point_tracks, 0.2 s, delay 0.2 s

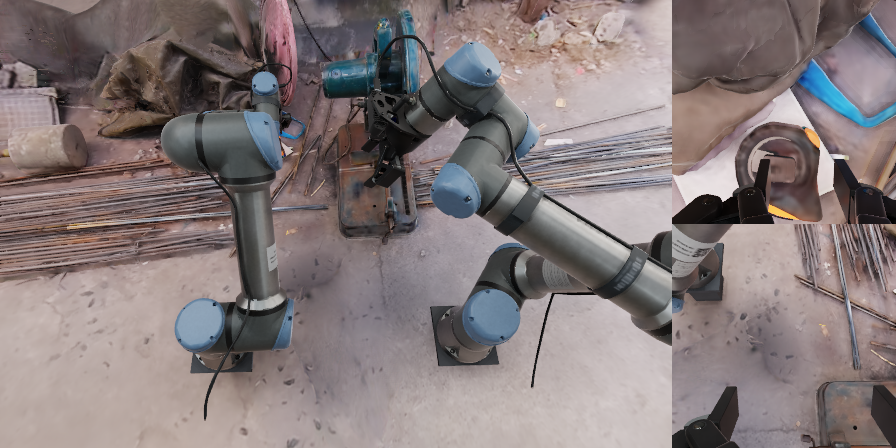R 64 -120 815, -50 40 76, -2 -89 46, 87. L -229 -340 1404, -7 22 97, 96 -26 13, 44. Camera 1200, 1 -46 -89
0: (401.3, 135.5, 0.723)
1: (367.4, 189.1, 0.791)
2: (364.5, 148.1, 0.839)
10: (271.0, 116.0, 1.287)
11: (282.5, 130.3, 1.408)
12: (265.5, 134.2, 1.399)

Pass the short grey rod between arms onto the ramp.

0: (401.2, 135.4, 0.723)
1: (367.4, 189.2, 0.790)
2: (364.5, 148.0, 0.839)
10: (272.2, 115.8, 1.286)
11: (279.6, 130.9, 1.405)
12: (270.3, 133.0, 1.400)
